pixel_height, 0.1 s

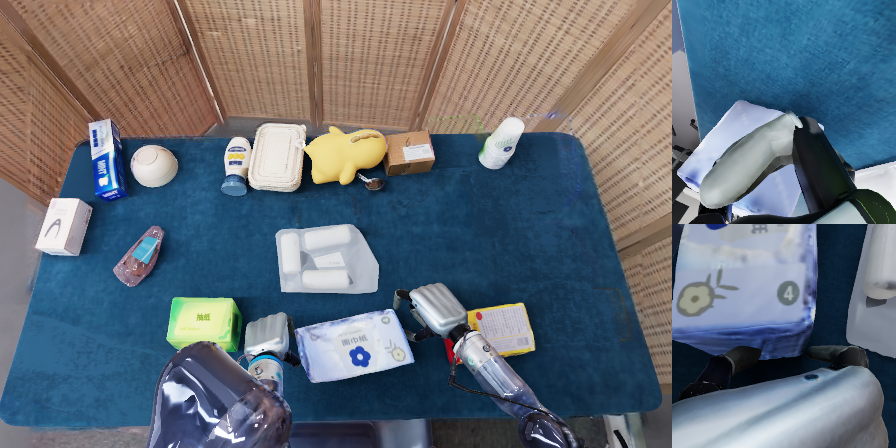R 147 794 114, -58 80 -15, -26 -1 97, 43, tips 1 91 124, -5 128 145, -20 74 102, -28 70 78, -43 71 65. L -78 806 60, 57 81 -8, -36 34 87, 44, tips 3 89 124, 19 131 143, 28 80 100, 37 74 77, 49 74 66. Camera 854, 1 92 39, 100 -1 0

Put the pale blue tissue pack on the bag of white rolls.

R398311089499498502499 L297334078501501497499t500500500i500500500
